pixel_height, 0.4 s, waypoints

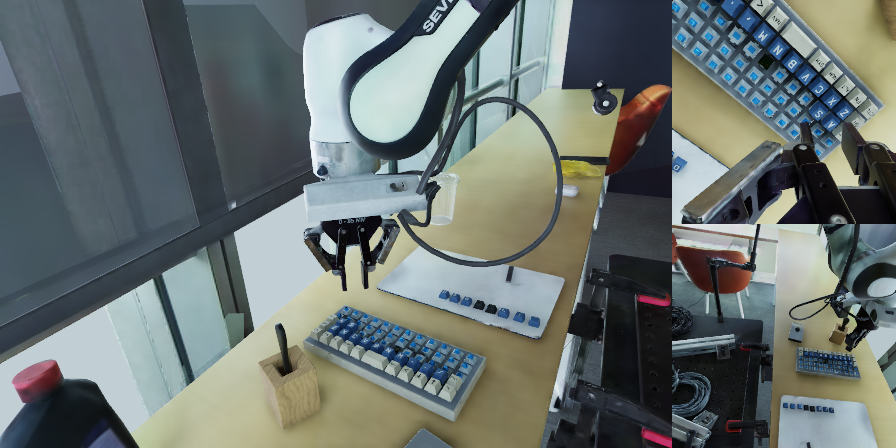R -2 324 515, -2 100 2, -99 -1 -10, 28. Camera 450, -4 41 91, 100 9 0

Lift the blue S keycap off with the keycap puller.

R287299163499450498499
